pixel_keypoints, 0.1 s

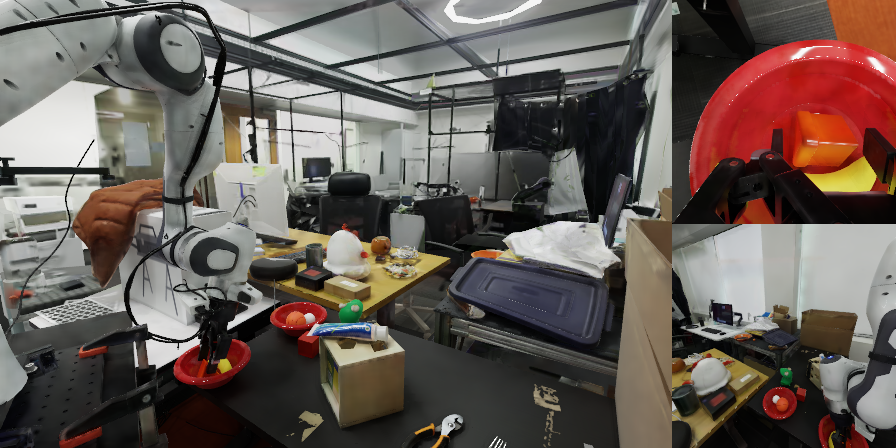R -314 339 790, -25 97 -3, -63 -14 76, 62. Camera 519, -2 -98 -19

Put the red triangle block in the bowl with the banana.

R384634499377719496366694503
